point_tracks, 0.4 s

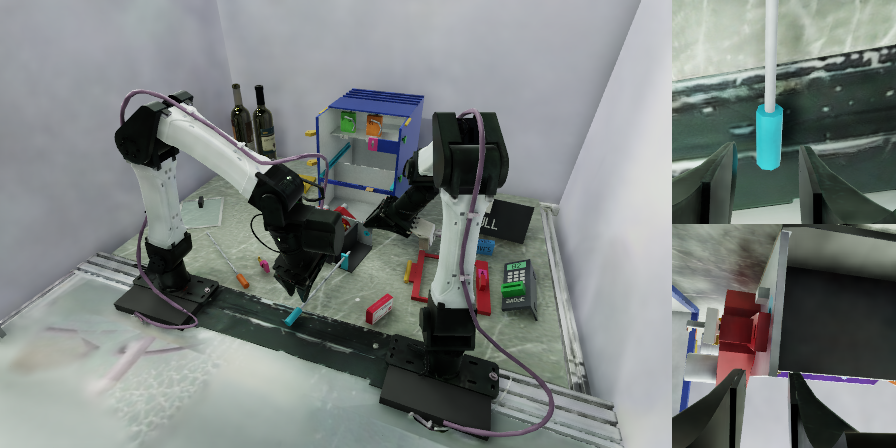R 94 -2 960, -46 55 69, -36 59 -72, 17. L -75 139 759, 17 60 79, 85 31 -42, 28. Camera 627, 0 -82 -58
0: (398.2, 195.4, 0.877)
1: (373.7, 219.0, 0.973)
2: (369.6, 227.2, 0.946)
10: (283.8, 261.1, 0.664)
11: (309.3, 295.3, 0.749)
12: (290.7, 286.4, 0.769)

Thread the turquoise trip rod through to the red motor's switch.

0: (397.1, 198.8, 0.880)
1: (372.5, 222.1, 0.975)
2: (368.5, 230.1, 0.949)
10: (283.8, 261.1, 0.665)
11: (309.4, 295.2, 0.749)
12: (290.7, 286.3, 0.769)
